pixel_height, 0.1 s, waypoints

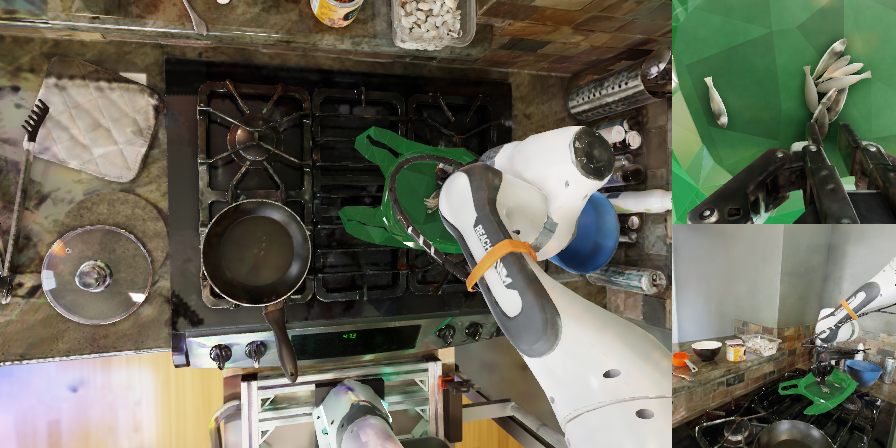R 388 694 73, 0 100 -1, -91 0 42, 20. Camera 770, 21 98 -1, 98 -21 0

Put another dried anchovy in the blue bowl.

R445185073501499500501
